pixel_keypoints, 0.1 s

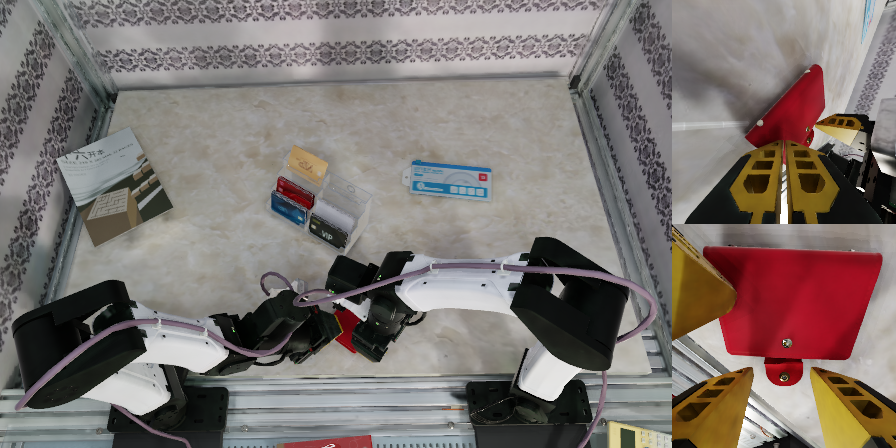R 81 200 933, -1 50 87, 58 -71 41, 55. L 0 193 939, 71 6 70, 58 -61 -54, 0. Camera 942, -4 -49 -87

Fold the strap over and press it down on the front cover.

R560641490531691495556637497 L449668500503657501496665501
